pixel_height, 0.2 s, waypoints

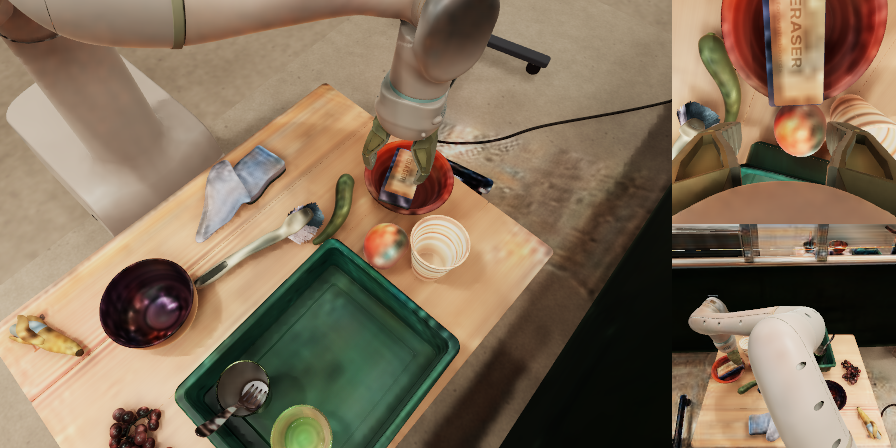R 91 566 386, -6 99 -15, 93 0 -37, 104. Camera 719, 0 89 46, 100 0 0

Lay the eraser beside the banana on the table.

R408156132503496499503
